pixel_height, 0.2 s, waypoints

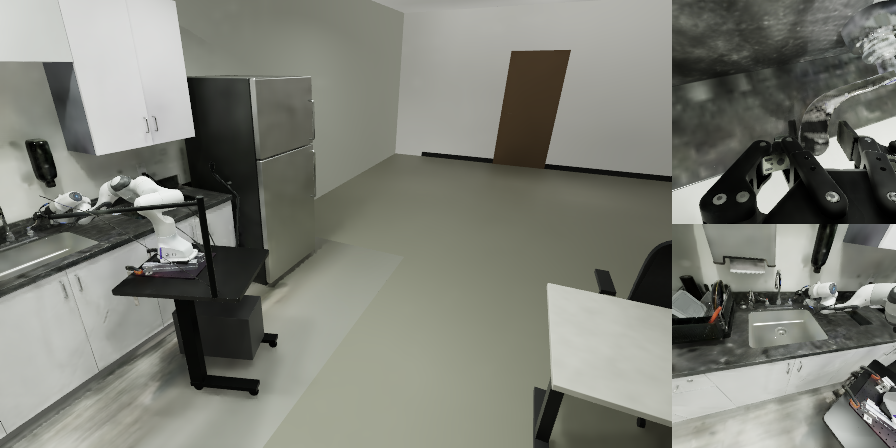R -1881 882 2155, -88 46 9, -25 -30 -92, 46. Camera 972, 0 39 92, 100 0 0

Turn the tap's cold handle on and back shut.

R044214122500500499522
